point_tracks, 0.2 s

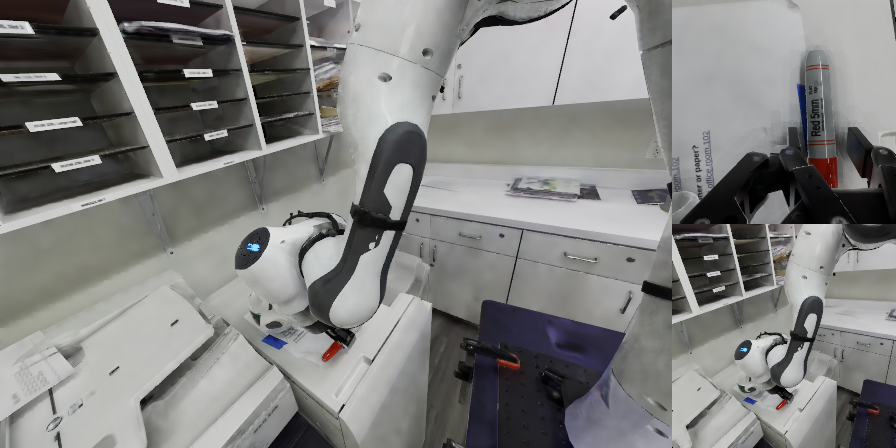R 13 259 574, 39 66 64, 71 24 -67, 42. Camera 510, -13 -88 -45
0: (319.0, 315.0, 0.496)
1: (332.2, 330.3, 0.594)
2: (351.8, 345.0, 0.553)

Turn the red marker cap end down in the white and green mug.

0: (325.4, 304.8, 0.504)
1: (332.6, 327.6, 0.595)
2: (352.4, 342.0, 0.553)
